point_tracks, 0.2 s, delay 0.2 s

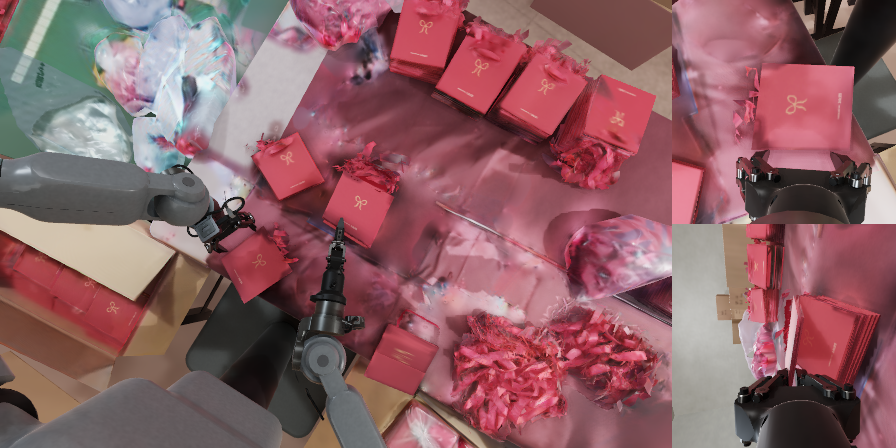R 12 -4 851, 13 -91 38, -3 38 92, 11. L -246 43 943, 17 32 93, -81 58 -5, 89. Camera 951, 0 -9 -100
0: (334.5, 271.8, 0.805)
1: (341.6, 219.7, 0.837)
2: (341.0, 224.9, 0.866)
10: (219.2, 225.6, 0.831)
11: (223.5, 252.8, 0.940)
12: (258.4, 228.2, 0.946)

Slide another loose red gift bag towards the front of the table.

0: (334.7, 269.6, 0.806)
1: (342.4, 215.1, 0.832)
2: (340.4, 229.6, 0.895)
10: (229.1, 248.0, 0.825)
11: (235.3, 274.5, 0.933)
12: (267.6, 246.0, 0.939)
